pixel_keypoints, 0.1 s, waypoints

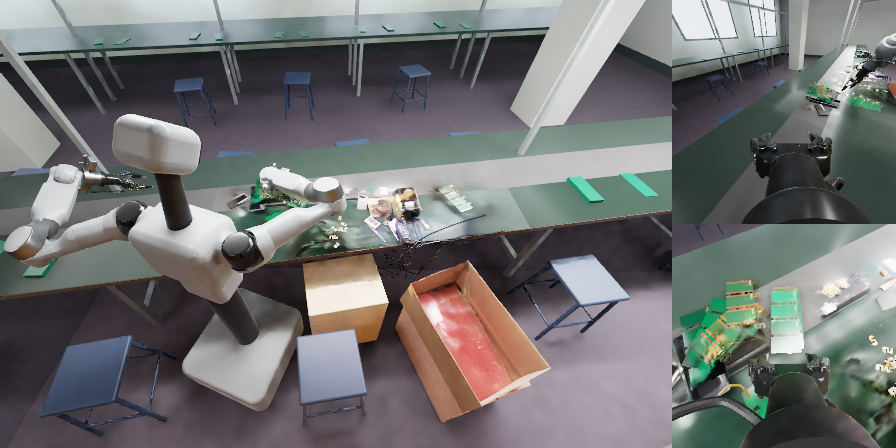R -229 -100 1503, 16 33 93, 92 30 -26, 88. L -910 -205 1394, 62 -4 78, 65 59 -49, 88. Camera 1115, 0 -65 -76

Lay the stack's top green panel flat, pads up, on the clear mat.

R449457503448467502466476503
